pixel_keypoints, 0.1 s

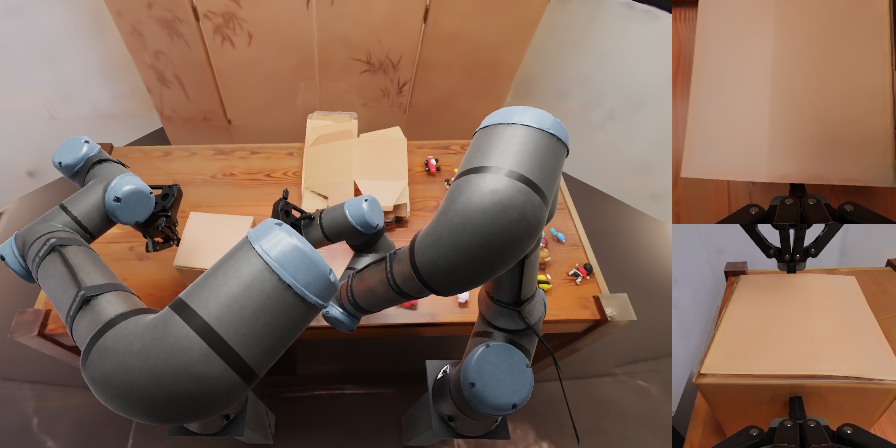R -189 61 959, -82 27 51, 5 -85 52, 1. L -361 43 951, 26 52 82, -4 85 -53, 0. Camera 983, 0 -53 -85

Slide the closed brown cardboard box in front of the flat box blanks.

R469515504428538505429530501 L323483505354533502356517506
